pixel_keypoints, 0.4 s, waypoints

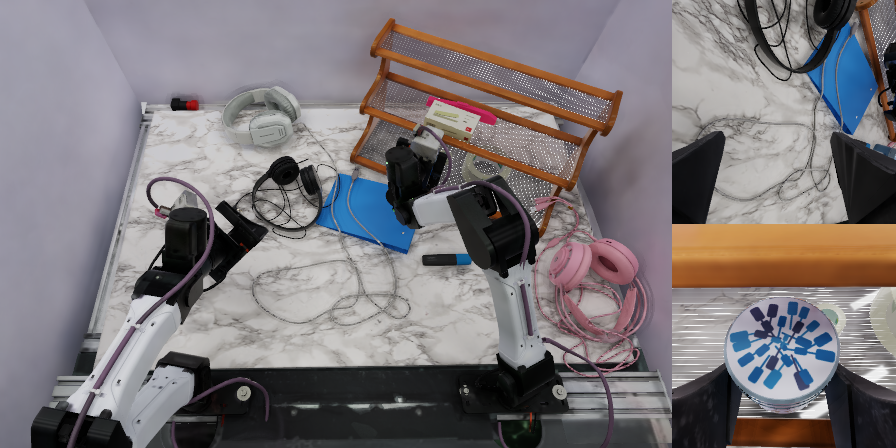R 212 -155 1134, 43 -64 63, 90 38 -23, 61. L -180 37 927, 23 -37 90, 68 -60 -41, 89. Camera 961, 0 -50 -87

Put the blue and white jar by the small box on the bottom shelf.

R569451509573402507598415510 L384568500428503500395551500
